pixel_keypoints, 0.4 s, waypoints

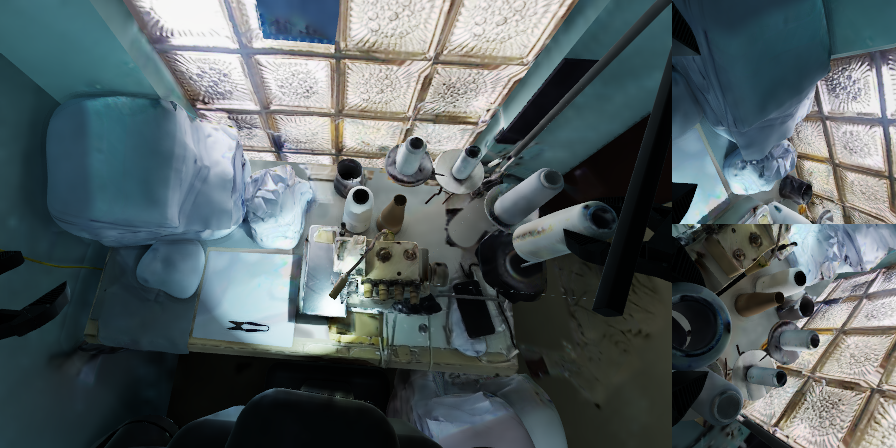R 376 -3 512, -48 -26 84, 73 -65 22, 63. L -444 67 523, 39 -47 79, 88 45 -17, 94. Camera 865, 0 -32 -95

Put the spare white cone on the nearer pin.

R864546476752522492767494475
